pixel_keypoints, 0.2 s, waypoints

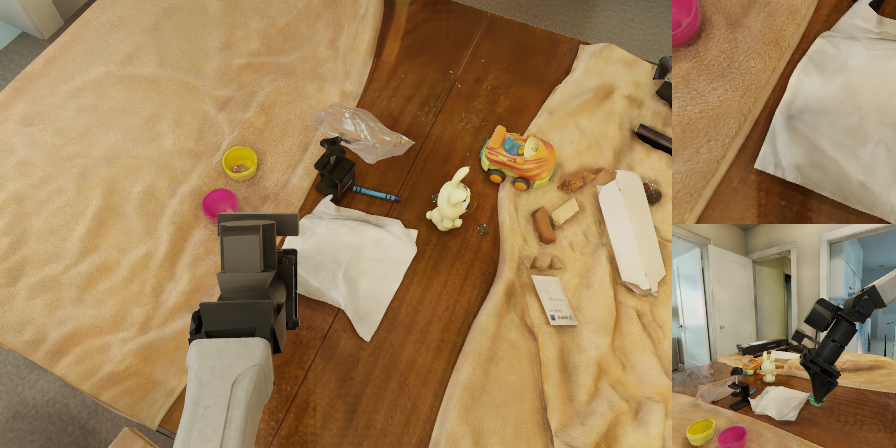R -88 118 702, 0 -10 100, 100 0 0, 27. Camera 752, 0 -47 -88

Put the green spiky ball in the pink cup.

R404605528405577524436577524
